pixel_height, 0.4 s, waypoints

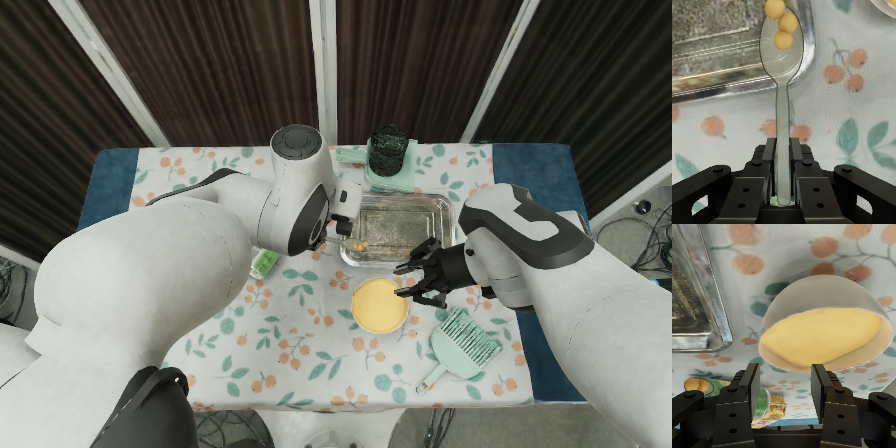R 126 805 225, -71 70 -2, -1 -4 -100, 34. L -37 816 327, 6 100 -2, -22 0 -98, 8. Camera 911, -1 92 39, 100 1 0

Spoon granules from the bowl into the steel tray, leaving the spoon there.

R434338115524448444499 L341223094510496548492
